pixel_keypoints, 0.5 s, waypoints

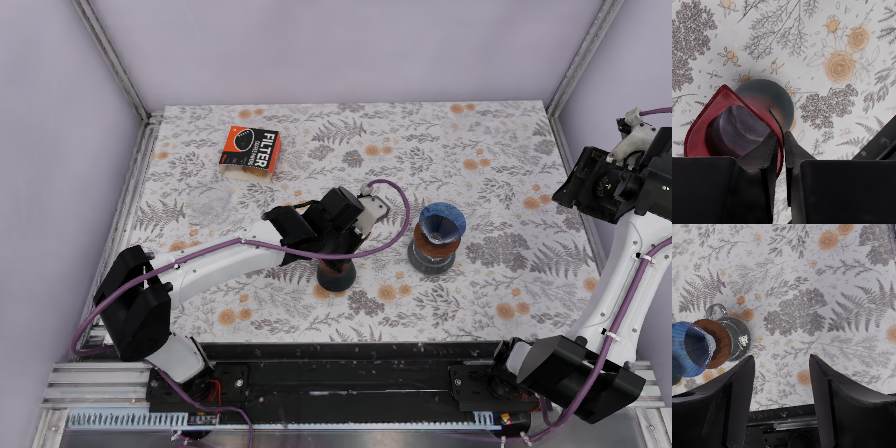R 415 -45 790, 1 -25 97, 94 32 7, 47. L 22 67 918, 46 11 88, 64 65 -41, 6. Camera 953, -2 -51 -86

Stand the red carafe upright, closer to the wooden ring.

R773484500717454500750470500 L482546506513554508507544505
